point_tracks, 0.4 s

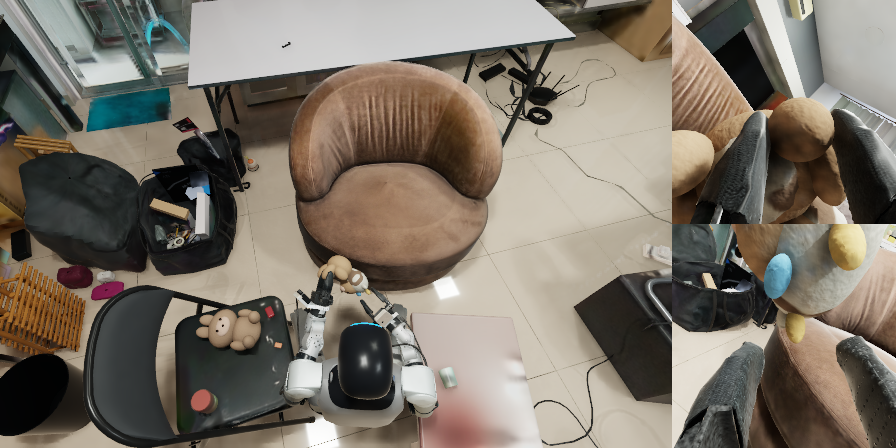R 111 246 1178, -66 -65 39, 69 -72 -4, 40. L -26 157 1100, 25 -97 1, 41 10 -91, 27. Camera 1637, -1 -57 -82
0: (394.7, 324.3, 1.132)
1: (362.8, 303.6, 1.179)
2: (375.2, 290.8, 1.177)
10: (318.0, 311.1, 1.100)
11: (330.7, 275.8, 1.079)
12: (324.8, 272.4, 1.122)

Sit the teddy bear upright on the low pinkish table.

0: (389.7, 319.4, 1.141)
1: (358.1, 299.2, 1.188)
2: (370.2, 286.7, 1.186)
10: (318.0, 311.0, 1.100)
11: (329.0, 274.8, 1.091)
12: (326.5, 273.3, 1.110)
